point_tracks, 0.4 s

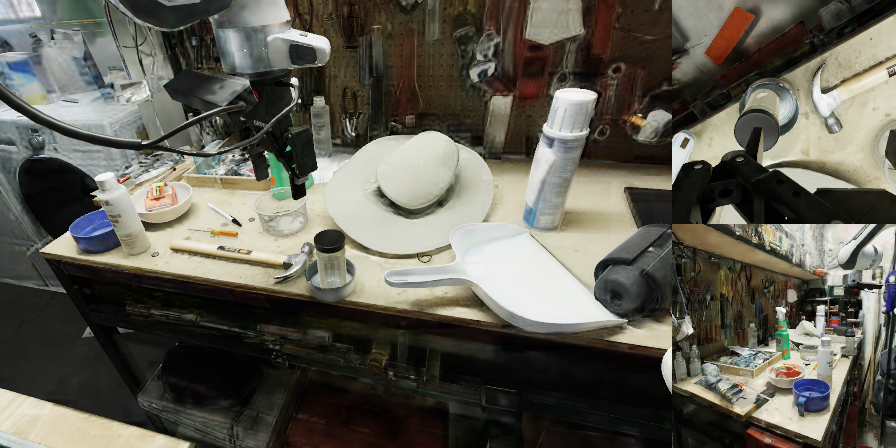R -82 -51 552, 7 83 55, -69 -36 63, 88. Camera 453, -6 -83 -56
0: (266.5, 107.6, 0.486)
1: (303.7, 200.8, 0.518)
2: (260.2, 178.8, 0.587)

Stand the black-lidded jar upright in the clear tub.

0: (307.6, 119.8, 0.482)
1: (344.0, 211.6, 0.518)
2: (291.2, 189.9, 0.580)
